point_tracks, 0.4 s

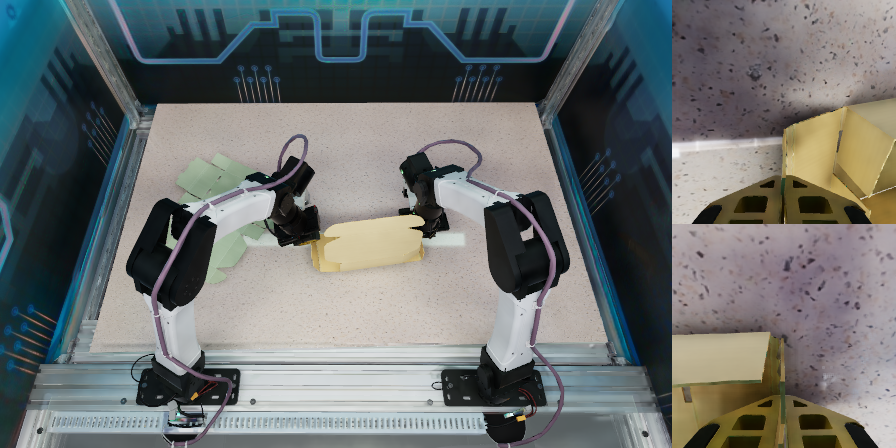R 192 26 1062, -1 42 91, 99 -13 7, 0. L -57 34 1031, 35 41 84, 93 -30 -24, 1. Camera 946, 0 -50 -86
0: (426.9, 212.5, 0.953)
1: (412.8, 235.6, 1.061)
2: (421.2, 234.5, 1.062)
10: (288.6, 216.8, 0.929)
11: (315.5, 237.5, 1.028)
12: (307.2, 240.1, 1.033)

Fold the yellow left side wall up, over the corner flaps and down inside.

0: (426.9, 212.5, 0.953)
1: (412.9, 235.6, 1.061)
2: (421.1, 234.5, 1.062)
10: (316.7, 204.0, 0.903)
11: (326.9, 232.2, 1.006)
12: (318.2, 233.8, 1.006)
